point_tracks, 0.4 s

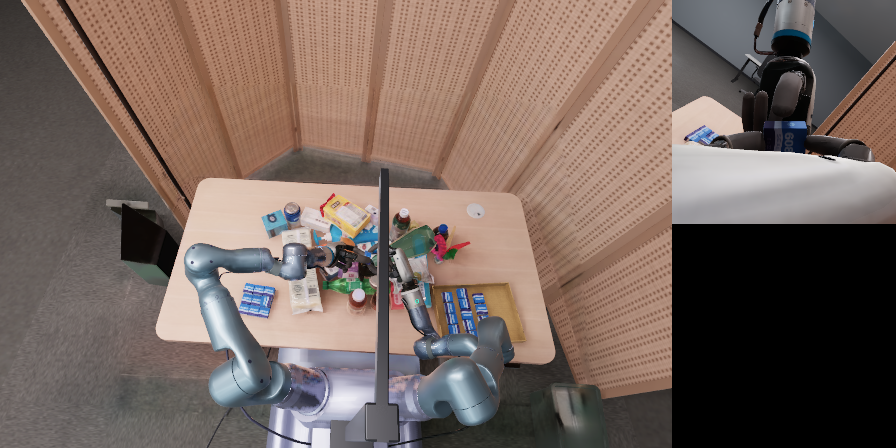R 103 104 1117, -99 -9 -7, 10 -99 -13, 31, tips -26 95 111, -45 125 133, -46 75 91, -54 66 71, -70 68 55. L 92 103 1120, 99 10 8, -6 -13 99, 52, tips -3 88 125, 12 134 140, 18 75 88, 38 80 89, 57 85 83. Camera 1308, 1 -51 -86
0: (408.7, 261.4, 1.126)
1: (369.1, 266.3, 1.121)
2: (371.0, 249.9, 1.114)
3: (-0.026, 0.095, 0.111)
4: (-0.045, 0.125, 0.133)
5: (-0.046, 0.075, 0.091)
6: (-0.054, 0.066, 0.071)
7: (-0.070, 0.068, 0.055)
10: (326.9, 254.4, 1.110)
11: (364.4, 255.4, 1.155)
12: (367.9, 260.7, 1.084)
13: (-0.003, 0.088, 0.125)
14: (0.012, 0.134, 0.140)
15: (0.018, 0.075, 0.088)
16: (0.038, 0.080, 0.089)
17: (0.057, 0.085, 0.083)

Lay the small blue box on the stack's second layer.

0: (408.7, 261.3, 1.126)
1: (369.4, 263.1, 1.120)
2: (370.6, 252.8, 1.115)
10: (326.8, 254.1, 1.111)
11: (365.3, 256.4, 1.136)
12: (366.8, 258.8, 1.104)
13: (-0.004, 0.093, 0.119)
14: (0.012, 0.125, 0.139)
